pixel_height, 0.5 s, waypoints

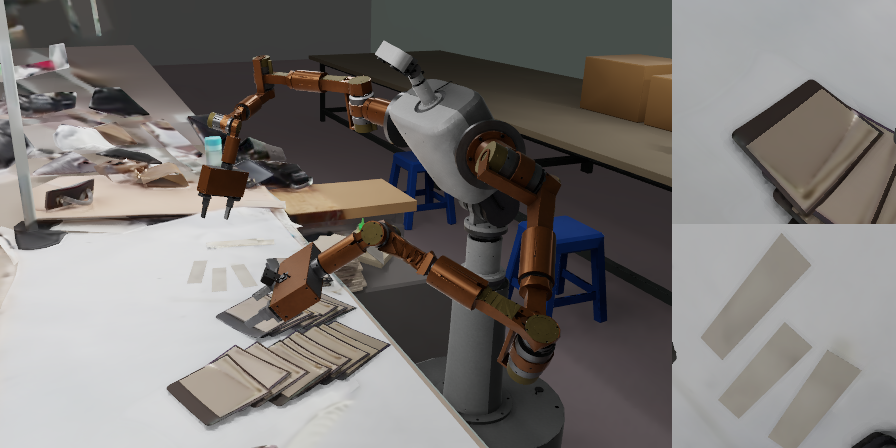R -379 705 2019, -26 95 -16, 64 30 71, 84. L -156 608 1190, -80 59 11, 5 -13 99, 84. Base. Head -8 57. Camera 862, 0 34 94, 100 0 0

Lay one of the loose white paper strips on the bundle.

R240249087510544471500 L256308254500500500499 B500500500
